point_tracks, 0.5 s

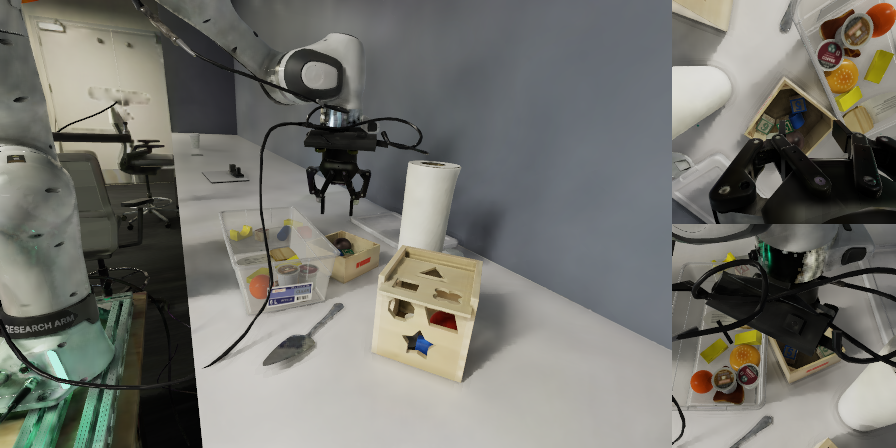R 3 -30 741, -5 94 33, -99 -8 7, 60. Camera 374, 5 -94 -33
0: (339.8, 157.2, 0.701)
1: (354.8, 212.1, 0.738)
2: (319.7, 209.5, 0.744)

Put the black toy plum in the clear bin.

0: (347.7, 180.0, 0.756)
1: (360.7, 228.2, 0.805)
2: (328.2, 227.0, 0.801)
